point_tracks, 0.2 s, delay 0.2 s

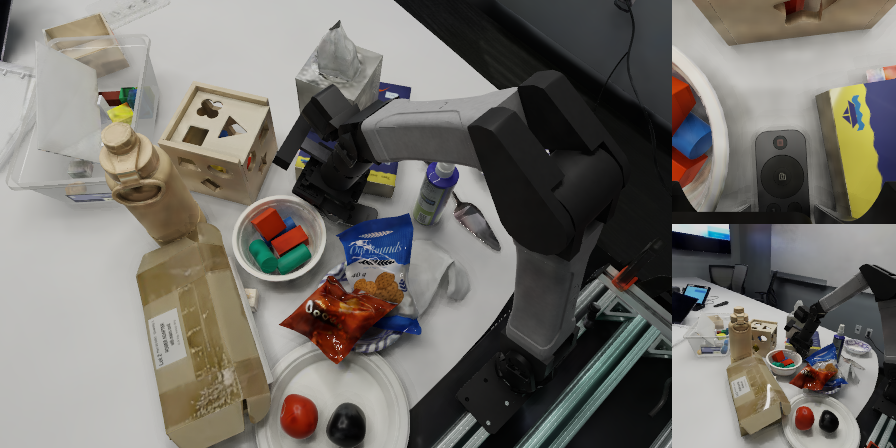R 9 -31 776, -35 30 89, 39 -82 43, 56. Camera 701, 0 -45 -89
0: (368.3, 181.1, 0.670)
1: (332.6, 224.1, 0.760)
2: (348.7, 190.5, 0.792)

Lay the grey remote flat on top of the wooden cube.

0: (366.8, 181.7, 0.674)
1: (330.7, 223.8, 0.764)
2: (346.7, 190.5, 0.796)
